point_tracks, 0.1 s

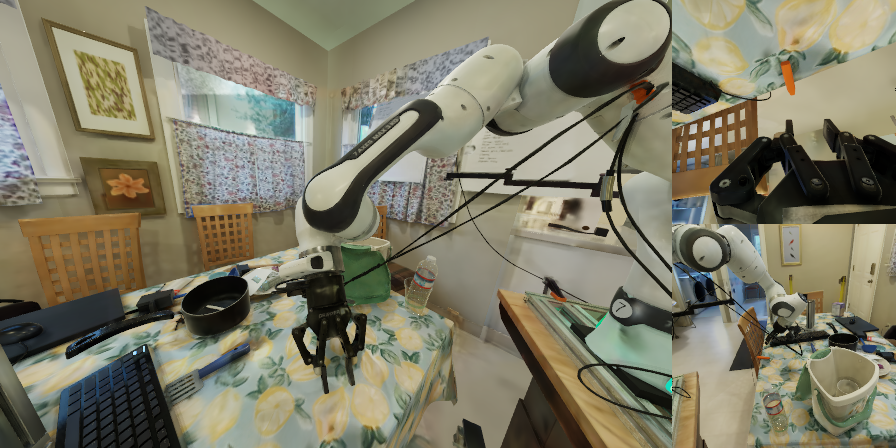R 3 259 313, 16 91 -37, 96 -6 27, 40. Camera 477, 4 -96 -26
0: (327.2, 302.7, 0.357)
1: (320.0, 385.1, 0.305)
2: (354.6, 374.8, 0.321)

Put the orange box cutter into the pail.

0: (310.6, 328.3, 0.341)
1: (308.8, 421.1, 0.286)
2: (343.4, 401.1, 0.313)
